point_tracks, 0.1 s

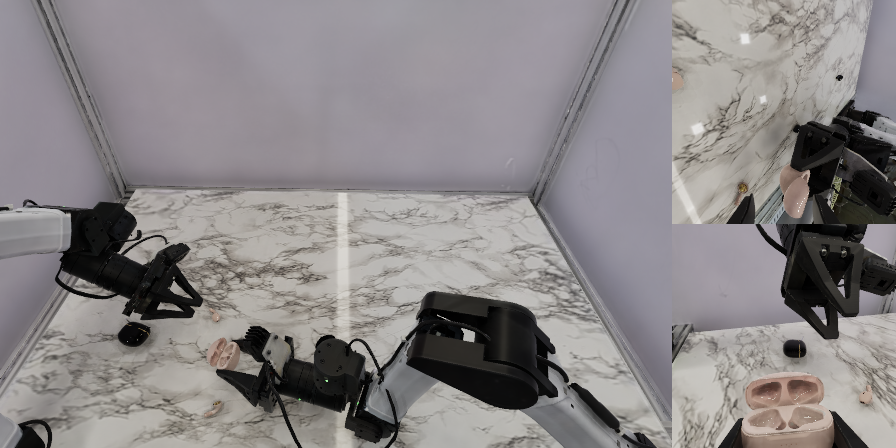R -169 220 647, -96 -21 17, 27 -67 69, 49. L -247 139 678, 81 48 35, 59 -61 -53, 36. Camera 673, 2 -75 -66
0: (302.0, 380.4, 0.627)
1: (221.8, 379.5, 0.624)
2: (241.2, 341.0, 0.671)
10: (120.0, 274.8, 0.637)
11: (197.0, 297.2, 0.663)
12: (183.8, 313.8, 0.693)

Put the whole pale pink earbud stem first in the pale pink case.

0: (304.6, 379.0, 0.621)
1: (225.3, 374.2, 0.622)
2: (241.6, 341.5, 0.661)
10: (144.6, 267.0, 0.645)
11: (209.0, 294.0, 0.718)
12: (187.1, 307.8, 0.727)
